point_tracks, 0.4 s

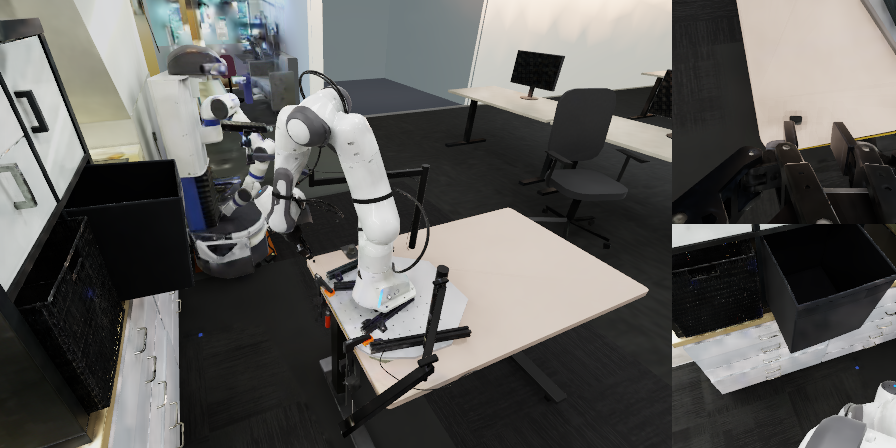R -109 124 1431, 47 70 54, 19 52 -83, 32. Camera 791, 0 -85 -53
0: (293.7, 234.4, 1.366)
1: (308.6, 250.6, 1.453)
2: (310.2, 258.1, 1.410)

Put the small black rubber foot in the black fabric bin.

0: (292.1, 235.2, 1.378)
1: (306.6, 251.4, 1.465)
2: (308.3, 258.7, 1.422)
